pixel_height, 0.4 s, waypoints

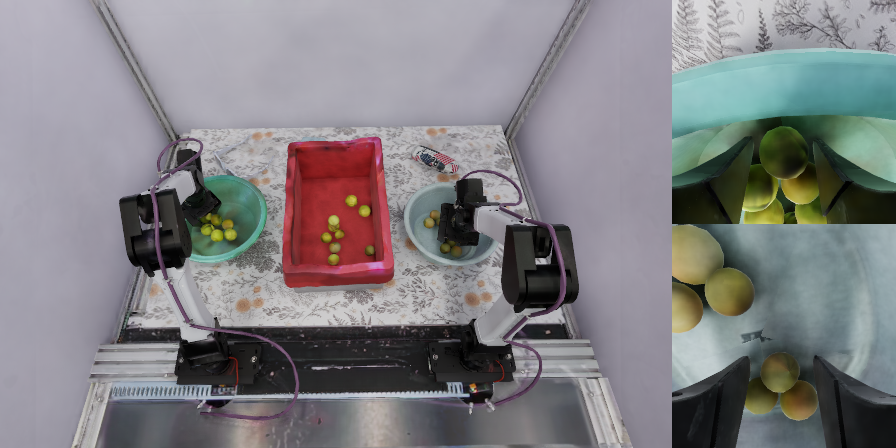R 326 931 494, 8 91 40, 98 0 -19, 54. L -397 933 571, -30 92 25, 66 1 75, 49. Camera 956, -1 86 50, 100 1 0

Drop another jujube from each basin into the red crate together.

R452238026500501500501 L204216026501500501501
